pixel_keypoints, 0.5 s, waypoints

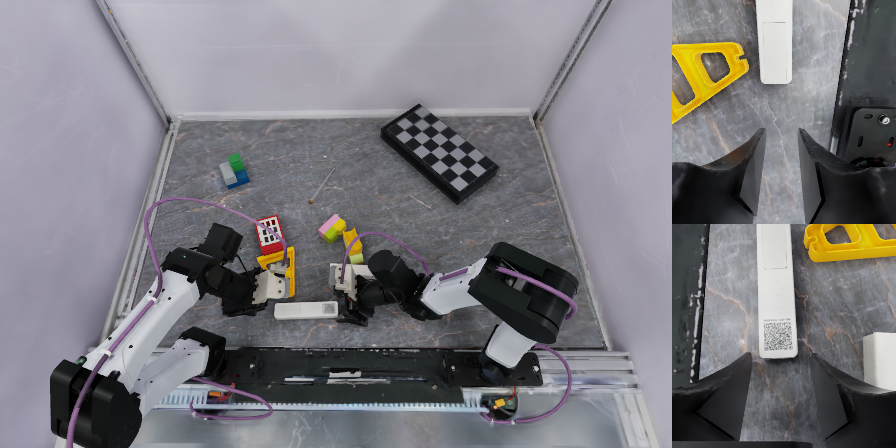R 7 193 954, -85 25 47, 2 -86 51, 55. L -180 180 903, 50 43 75, 1 87 -50, 30. Camera 953, -3 -49 -87

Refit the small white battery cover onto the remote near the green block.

R569585445519627439517574444 L381596500
